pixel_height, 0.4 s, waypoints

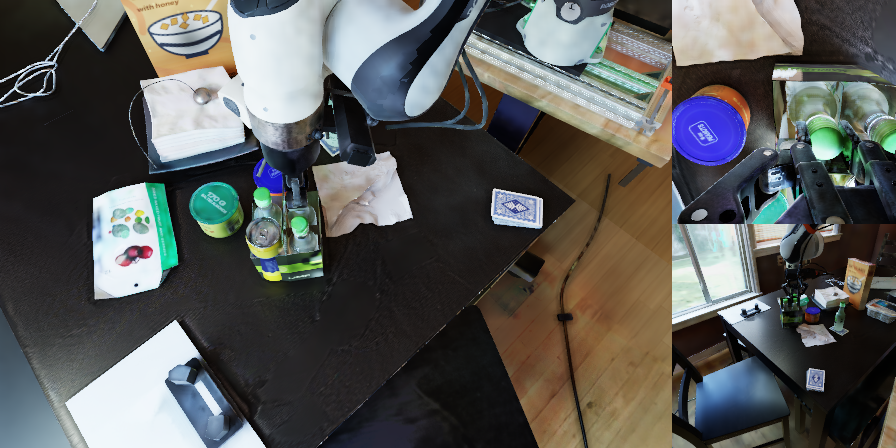R -61 573 346, -1 100 -1, 12 -1 -99, 26. Camera 731, 0 89 46, 100 0 0

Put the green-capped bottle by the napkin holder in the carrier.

R299197157500499500479
